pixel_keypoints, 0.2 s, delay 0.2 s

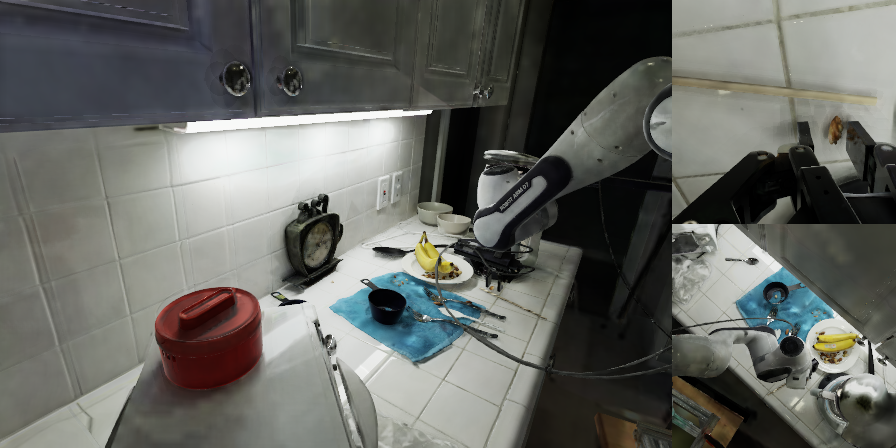R 434 165 1002, 20 84 51, -70 -24 67, 25. Camera 506, 2 -94 -34

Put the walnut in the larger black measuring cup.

R657538505658592514651588497
